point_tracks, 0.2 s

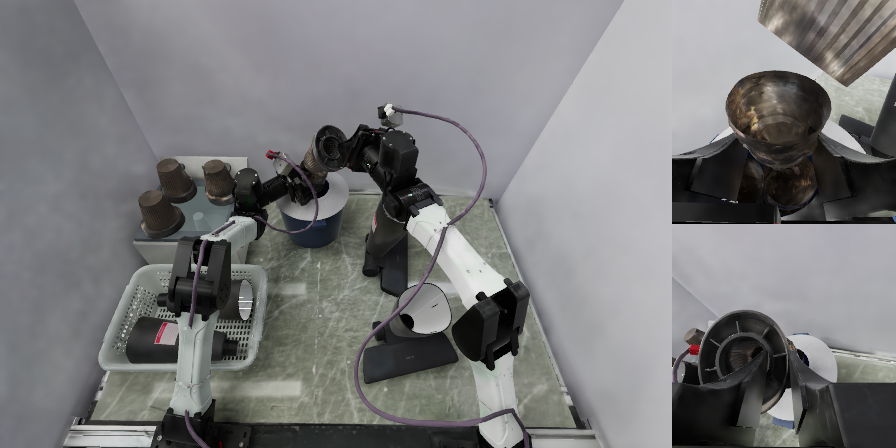R 25 -186 779, -41 -70 58, 83 -4 55, 24. L -63 -130 929, 85 -48 22, 52 72 -46, 64. Camera 867, 2 -63 -78
0: (370.6, 177.1, 0.709)
1: (339.1, 144.9, 0.767)
2: (354.1, 146.7, 0.791)
10: (276.0, 197.6, 0.902)
11: (321.1, 188.0, 0.909)
12: (306.5, 168.6, 0.948)

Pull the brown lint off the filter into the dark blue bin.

0: (370.7, 176.9, 0.708)
1: (343.6, 144.8, 0.772)
2: (350.4, 145.7, 0.783)
10: (273.7, 197.4, 0.902)
11: (316.5, 184.5, 0.911)
12: (307.6, 172.0, 0.938)
